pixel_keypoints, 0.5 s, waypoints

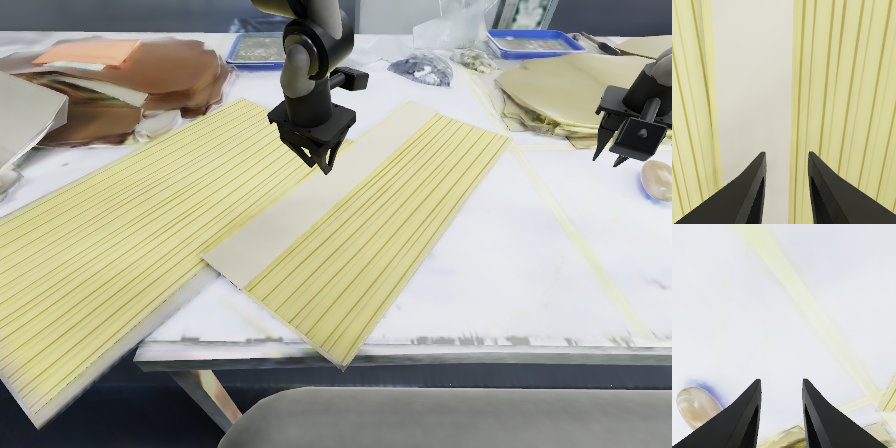R 428 -106 522, 6 62 78, -81 -42 40, 26. L -24 -92 501, 9 56 82, 81 44 -39, 26. Base. Camera 413, 1 -69 -72

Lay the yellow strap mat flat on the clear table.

R774272563750386550716371553 L473317528499426521472408524 B500500499
